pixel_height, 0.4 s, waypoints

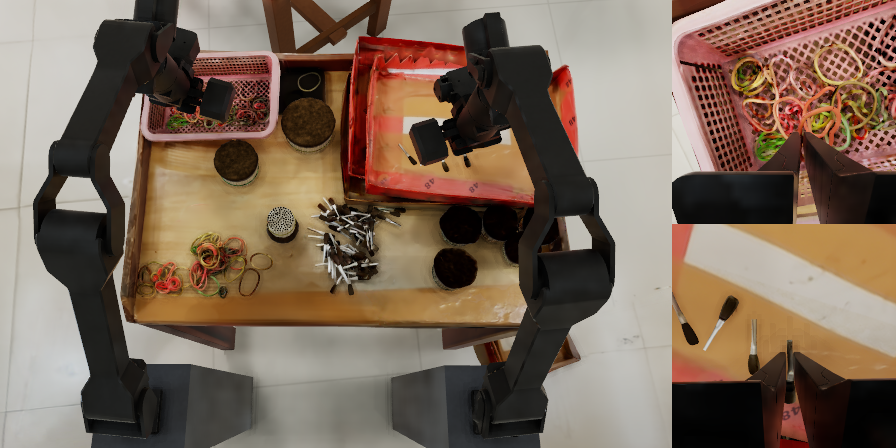R 216 794 379, 0 100 8, 95 -2 31, 4. L -240 817 469, 2 97 24, 96 4 -28, 2. Camera 882, 1 95 30, 100 -2 0

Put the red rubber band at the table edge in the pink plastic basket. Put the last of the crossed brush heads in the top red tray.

R462147079500501500498 L189104050501499500498
